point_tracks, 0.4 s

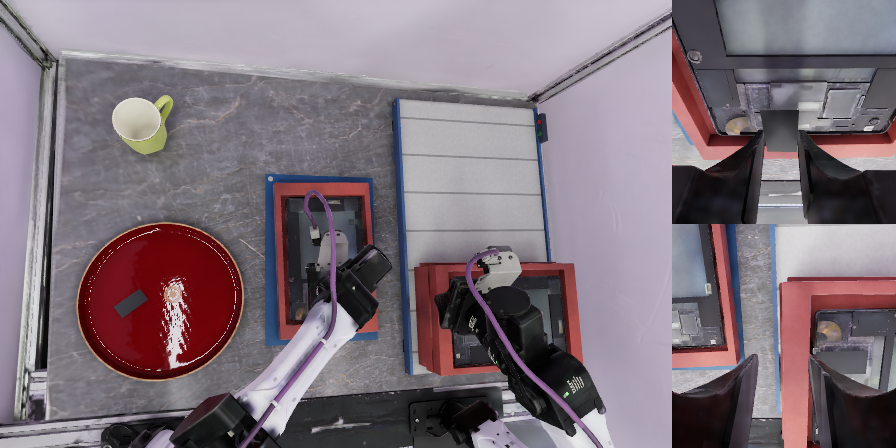R 208 133 755, -20 -45 87, 97 1 23, 39. L -28 161 846, -22 6 97, 97 -4 22, 25. Camera 900, 23 -13 -96
0: (484.9, 343.9, 0.650)
1: (436.0, 298.0, 0.748)
2: (465.6, 297.1, 0.762)
10: (334.8, 311.9, 0.730)
11: (332.9, 302.4, 0.851)
12: (311.4, 304.2, 0.842)

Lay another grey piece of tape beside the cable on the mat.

0: (485.0, 343.9, 0.650)
1: (435.9, 298.0, 0.748)
2: (465.7, 297.1, 0.762)
10: (331.0, 310.8, 0.751)
11: (329.9, 304.1, 0.873)
12: (304.2, 305.9, 0.859)
